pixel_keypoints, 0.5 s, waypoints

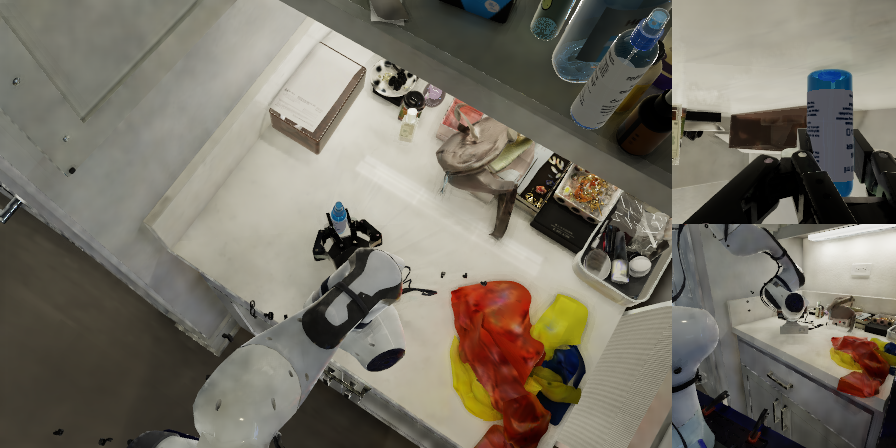R 5 -12 1314, -23 -69 69, -97 23 -8, 31. Camera 1290, 0 -33 -94

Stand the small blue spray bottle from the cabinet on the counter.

R518557514509491512499494514
